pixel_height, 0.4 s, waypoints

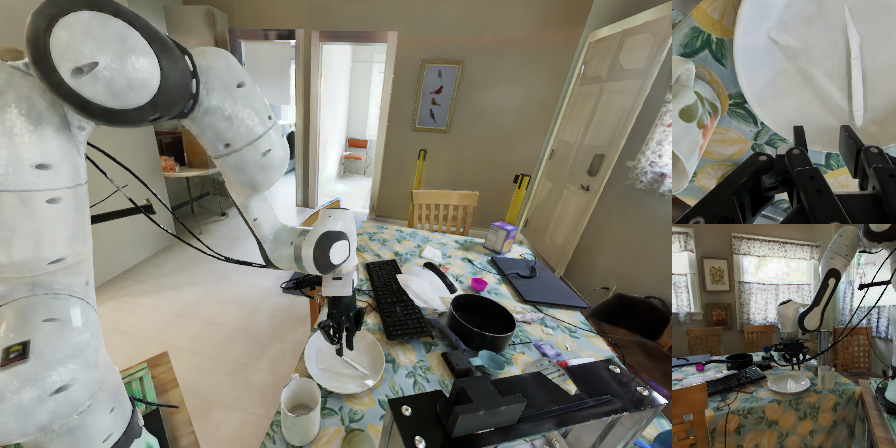R 50 549 488, 11 96 -26, 77 8 63, 30. Camera 650, 2 40 91, 100 -5 0

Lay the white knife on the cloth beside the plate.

R354344084529478516499
